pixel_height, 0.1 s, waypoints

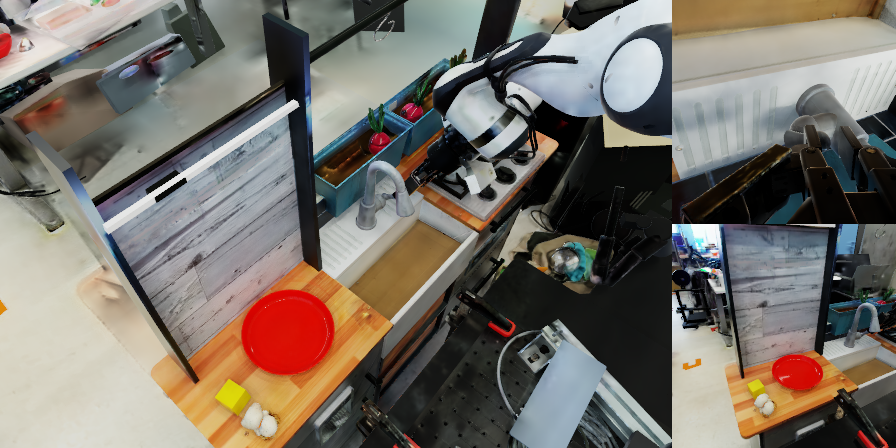R 145 825 732, -61 79 -8, -49 -45 -74, 20. Camera 916, 0 79 62, 100 0 0

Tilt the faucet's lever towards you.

R403192094501500499517
